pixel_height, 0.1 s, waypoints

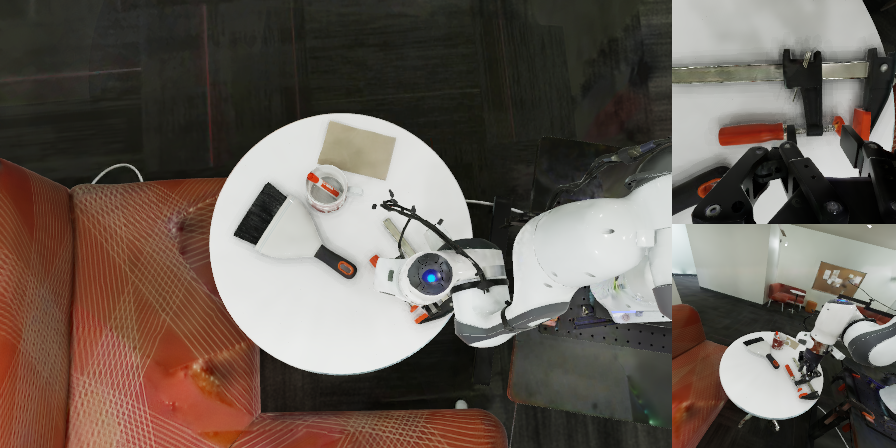R 155 1347 76, 3 100 0, 56 -2 -83, 46. Camera 1422, -1 99 16, 100 1 0

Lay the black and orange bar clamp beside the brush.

R418288082501494503501
